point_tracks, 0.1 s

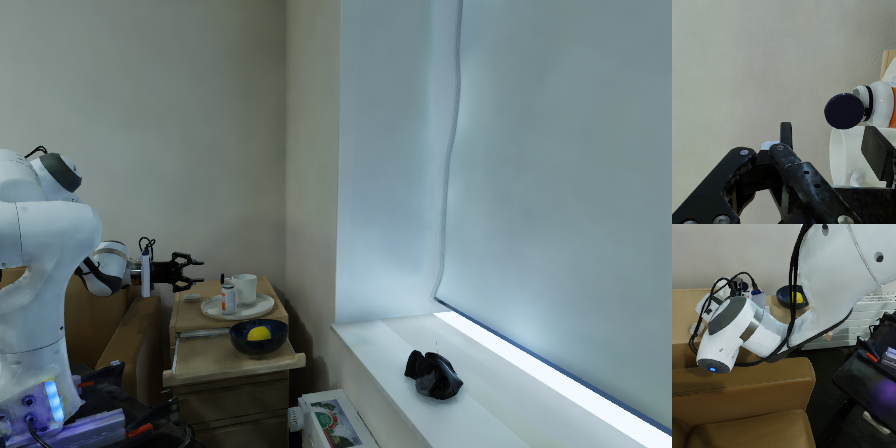R -467 165 1420, 98 0 18, -3 99 13, 53. Camera 547, -1 -99 -13
0: (165.0, 272.3, 1.399)
1: (201.4, 261.5, 1.415)
2: (201.8, 281.8, 1.425)

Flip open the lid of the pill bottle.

done
